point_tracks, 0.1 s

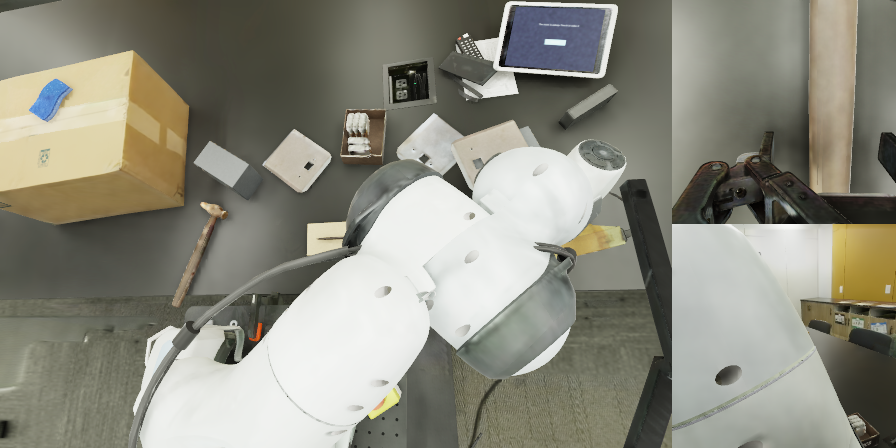R 475 46 883, 15 45 88, -97 24 4, 77. Camera 954, -20 -28 -94
0: (552.2, 220.2, 0.778)
1: (553.7, 238.5, 0.881)
2: (513.9, 248.2, 0.885)

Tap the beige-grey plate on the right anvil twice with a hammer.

0: (552.4, 220.3, 0.777)
1: (553.0, 238.8, 0.881)
2: (515.0, 248.0, 0.884)
